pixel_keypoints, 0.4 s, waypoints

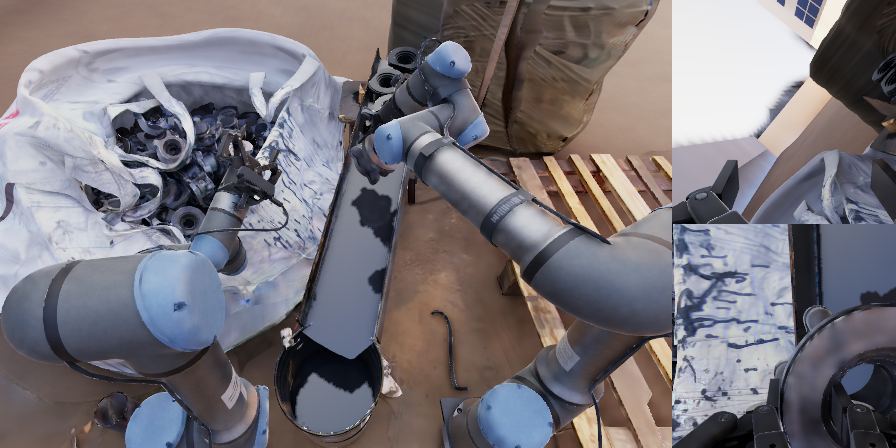R 84 -213 909, -44 31 84, 85 45 28, 35. L -175 -202 812, 27 -87 40, 67 47 58, 88. Camera 1148, -2 -63 -78

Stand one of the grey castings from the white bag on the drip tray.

R566349506536385511543390501 L407435500
